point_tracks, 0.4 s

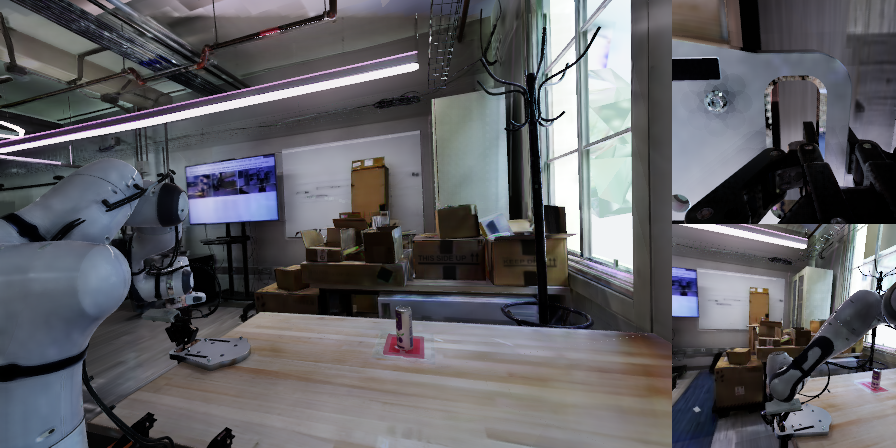R -558 463 1034, 6 100 4, -95 5 31, 20. Camera 470, -6 -100 -4
0: (180.9, 318.1, 1.029)
1: (187.9, 350.8, 1.027)
2: (179.4, 349.8, 1.040)

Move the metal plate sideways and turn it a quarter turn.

0: (183.0, 310.7, 1.020)
1: (185.1, 343.3, 1.026)
2: (180.8, 342.2, 1.032)
